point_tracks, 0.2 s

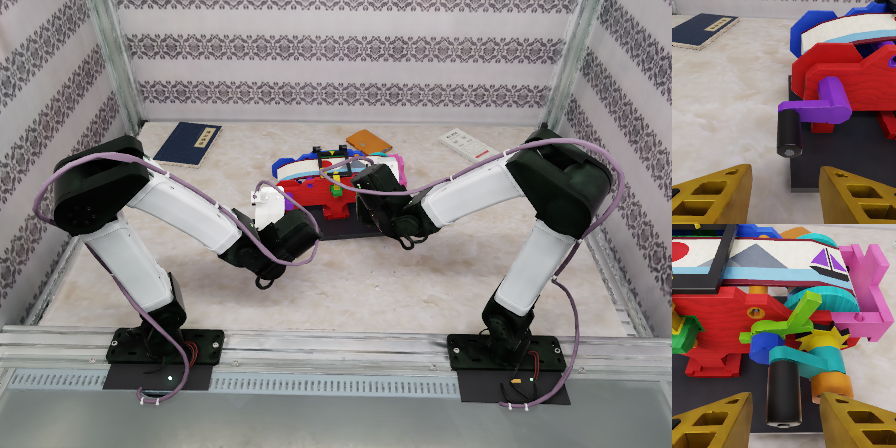R 83 -44 1089, -9 -22 97, 99 -7 8, 34. L -130 0 1059, -10 -37 92, 100 -5 8, 33. Camera 820, 0 -73 -69
0: (387.4, 214.5, 0.973)
1: (363.3, 203.4, 1.087)
2: (389.5, 201.6, 1.091)
10: (269.7, 248.7, 0.948)
11: (284.2, 223.2, 1.061)
12: (257.6, 224.6, 1.057)

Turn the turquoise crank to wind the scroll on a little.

0: (386.5, 213.7, 0.972)
1: (362.1, 203.2, 1.087)
2: (387.9, 201.1, 1.091)
10: (269.6, 248.7, 0.948)
11: (284.3, 223.1, 1.061)
12: (257.4, 224.6, 1.057)
